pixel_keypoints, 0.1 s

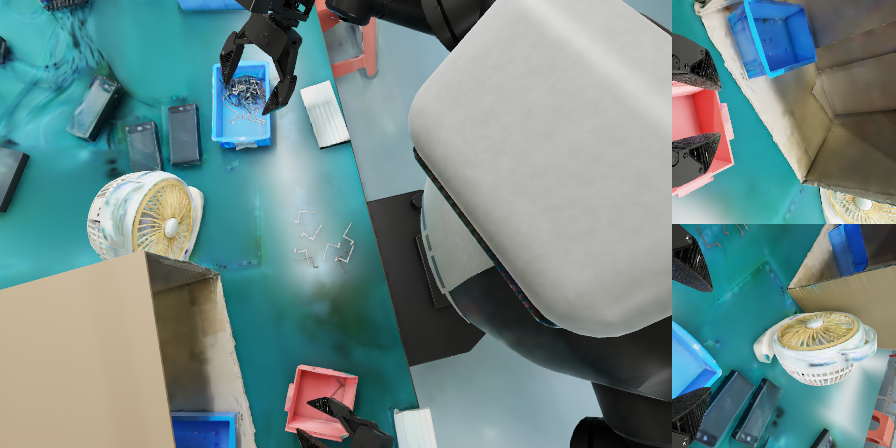R -180 -235 733, -52 67 53, -76 -65 8, 92. L -55 361 704, -79 -15 59, 37 -88 28, 43. Camera 872, 0 -20 -98

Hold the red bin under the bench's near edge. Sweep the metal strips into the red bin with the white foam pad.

R440223533442332537397288533 L529851498486772503470817502
